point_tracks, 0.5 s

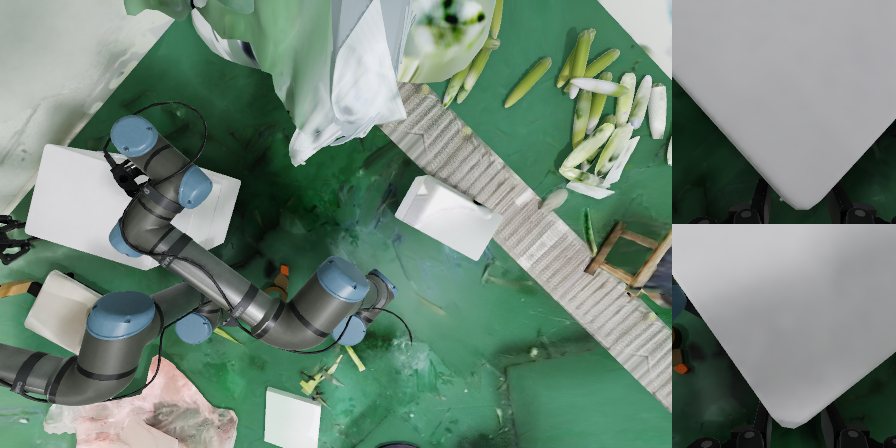R -436 -113 938, -23 17 96, -58 -81 0, 37. L -825 20 955, 40 -24 89, 49 87 2, 42. Camera 1565, 0 10 -99
0: (162.5, 167.8, 0.823)
1: (179.7, 190.6, 0.938)
2: (167.4, 173.5, 0.938)
10: (-23.4, 243.8, 0.849)
11: (39.7, 241.0, 0.956)
12: (28.4, 221.3, 0.955)

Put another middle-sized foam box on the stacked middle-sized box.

0: (161.4, 168.7, 0.817)
1: (183.8, 199.2, 0.932)
2: (160.2, 166.5, 0.931)
10: (-24.3, 244.0, 0.846)
11: (43.4, 248.4, 0.953)
12: (23.7, 213.8, 0.951)
